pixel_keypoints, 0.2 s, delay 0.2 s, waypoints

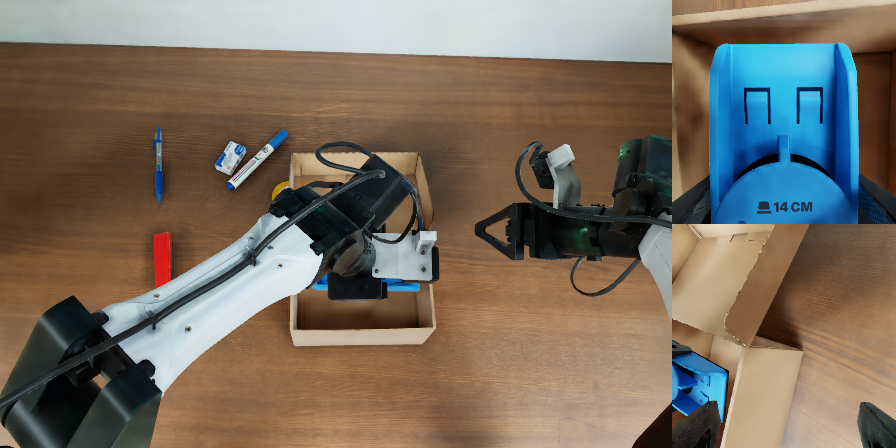R 216 9 726, -64 -1 77, 77 2 64, 68. L 49 62 742, 30 25 92, 0 97 -26, 55. Camera 811, 2 -40 -91

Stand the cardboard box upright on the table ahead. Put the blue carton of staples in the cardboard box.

R751491548645459517675492537 L507576582528610581528575565
